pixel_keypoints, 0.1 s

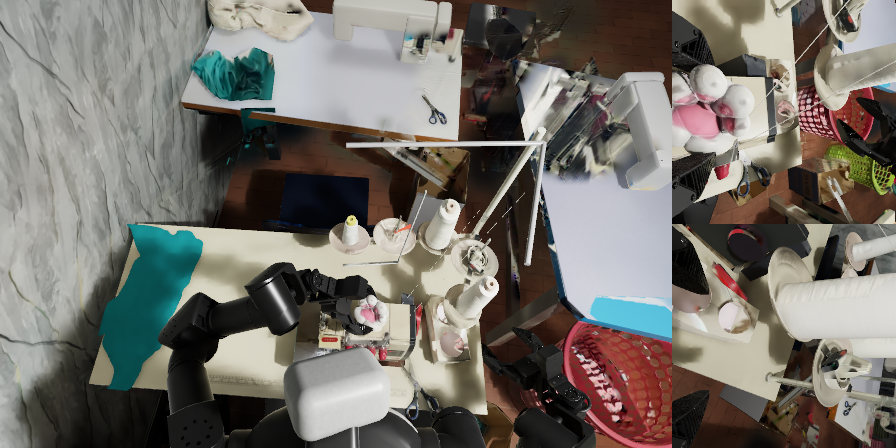R 436 302 1106, -31 -41 86, 92 -37 15, 92. L 99 238 1063, 70 42 58, -17 89 -43, 72. Camera 1327, -1 -44 -90

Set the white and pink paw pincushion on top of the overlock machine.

L526619505555653513557625496
